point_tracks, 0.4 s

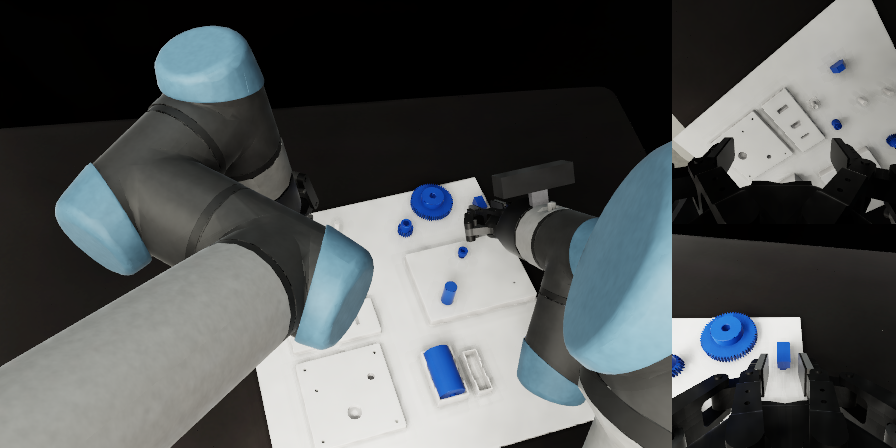R 215 -18 880, -19 -19 96, 96 -22 15, 27. L -53 54 699, 16 61 77, 40 -76 52, 85. Camera 755, 0 -57 -82
0: (529.5, 228.3, 0.765)
1: (472.2, 215.0, 0.876)
2: (503.3, 207.9, 0.884)
10: (261.9, 204.0, 0.606)
11: (308.9, 236.5, 0.726)
12: (267.9, 311.1, 0.671)

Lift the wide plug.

0: (528.6, 229.7, 0.768)
1: (471.5, 216.3, 0.880)
2: (502.7, 209.1, 0.887)
10: (262.0, 203.8, 0.606)
11: (309.0, 236.4, 0.726)
12: (268.0, 311.0, 0.671)
